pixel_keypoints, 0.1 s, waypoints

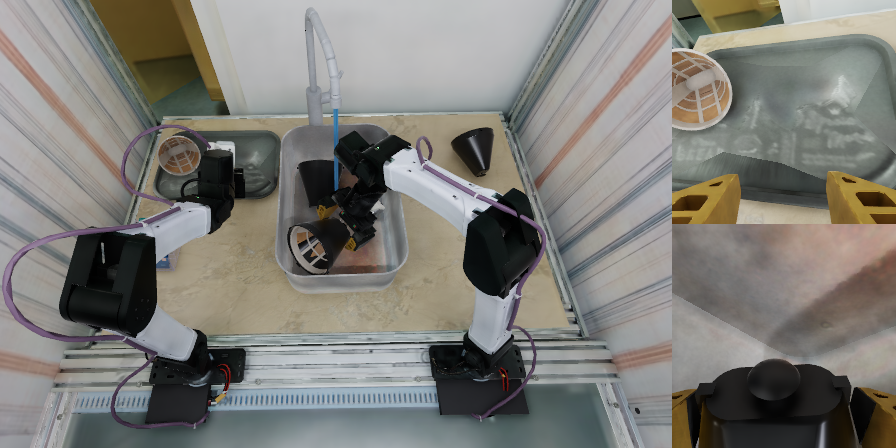R 2 17 799, -44 61 66, 65 73 -24, 76. L -283 -126 895, -23 -43 87, 97 -2 25, 39. Camera 849, -1 -49 -87

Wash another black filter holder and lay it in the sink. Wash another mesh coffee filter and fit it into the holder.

R523478561498514561513538571 L386440585390406559364414551
